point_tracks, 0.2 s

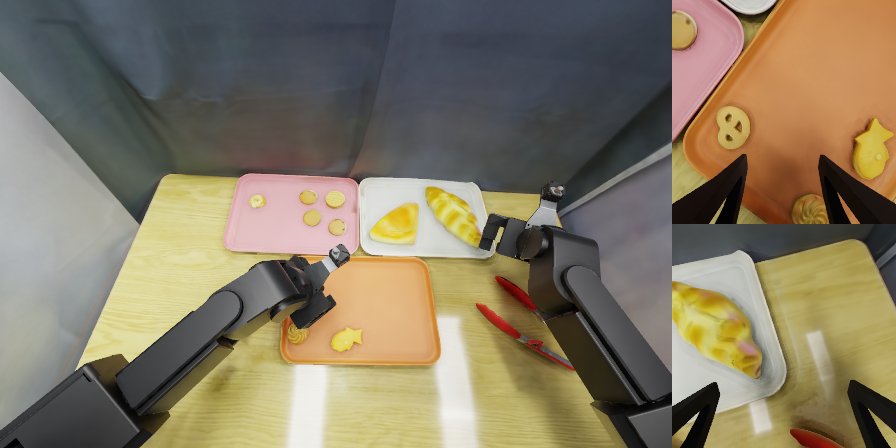R 349 28 591, 17 -7 98, 95 28 -14, 99. L -35 129 563, 32 23 92, 57 73 -38, 55. Base. Camera 615, 2 -50 -86
0: (543.6, 246.8, 0.473)
1: (481.7, 229.6, 0.600)
2: (544.1, 247.0, 0.583)
10: (288.2, 290.7, 0.452)
11: (328.9, 309.0, 0.549)
12: (307.0, 276.5, 0.577)
base: (0.000, 0.000, 0.000)

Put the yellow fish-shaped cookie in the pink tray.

0: (543.5, 246.8, 0.474)
1: (481.5, 229.5, 0.600)
2: (544.2, 247.0, 0.583)
10: (305.6, 314.8, 0.435)
11: (345.0, 332.9, 0.528)
12: (324.1, 295.5, 0.559)
